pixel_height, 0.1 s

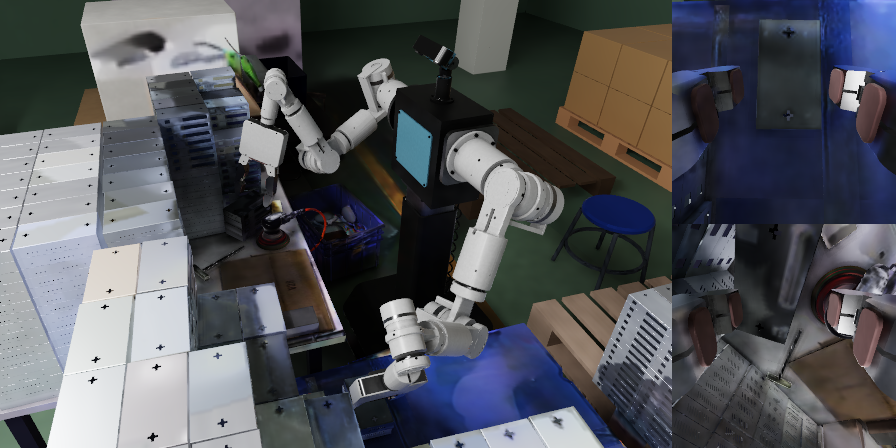R -303 962 1584, -24 97 -5, 89 20 -40, 101. L 90 1126 835, -12 87 48, 97 1 24, 101. Camera 1228, 0 56 83, 100 0 0

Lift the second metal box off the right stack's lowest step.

R253197263500503500499 L371398099499500499499
